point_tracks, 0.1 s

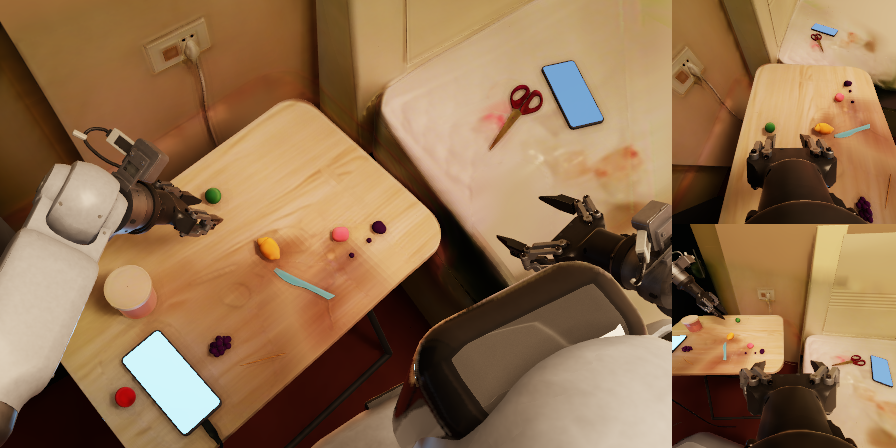R 261 -9 1002, -55 -30 78, 74 -61 29, 90. L -201 -20 1115, 35 2 93, 74 60 -30, 49. Camera 1187, 0 -44 -90
0: (590.9, 245.2, 0.908)
1: (494.2, 241.8, 0.986)
2: (546.0, 194.7, 1.017)
10: (163.6, 207.8, 1.003)
11: (223.3, 224.2, 1.105)
12: (193.0, 198.1, 1.125)

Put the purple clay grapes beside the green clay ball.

10: (158.2, 265.0, 0.972)
11: (218.5, 279.2, 1.075)
12: (187.0, 250.5, 1.095)
